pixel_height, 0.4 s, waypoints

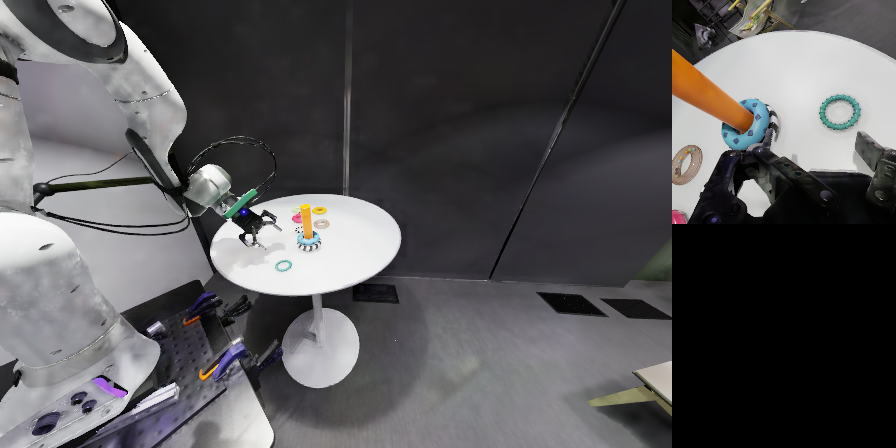R -239 416 622, 76 63 -16, -51 41 -75, 84. Camera 498, 0 49 87, 100 1 0

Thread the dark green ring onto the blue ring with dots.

R268249073451456491500
